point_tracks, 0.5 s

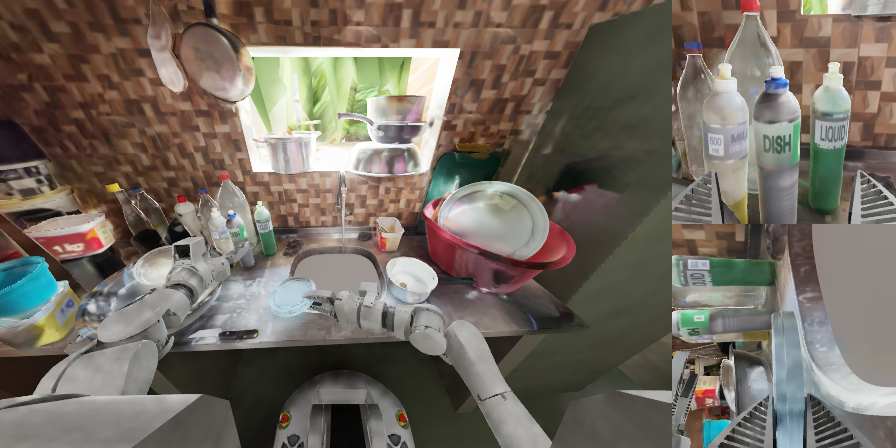R -84 235 587, -87 2 49, 24 89 39, 23. L -350 74 612, -12 -29 95, 99 -6 11, 104. Base. Camera 678, 0 -86 -50
0: (343.1, 307.1, 0.528)
1: (307.0, 294.2, 0.579)
2: (311.0, 304.3, 0.596)
10: (209.5, 265.2, 0.498)
11: (248.3, 245.4, 0.619)
12: (208.3, 248.3, 0.605)
base: (0.000, 0.000, 0.000)

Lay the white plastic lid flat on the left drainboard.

0: (307.9, 287.1, 0.591)
1: (277.6, 282.1, 0.639)
2: (279.9, 286.6, 0.647)
10: (209.5, 265.1, 0.498)
11: (248.3, 245.4, 0.619)
12: (208.3, 248.2, 0.605)
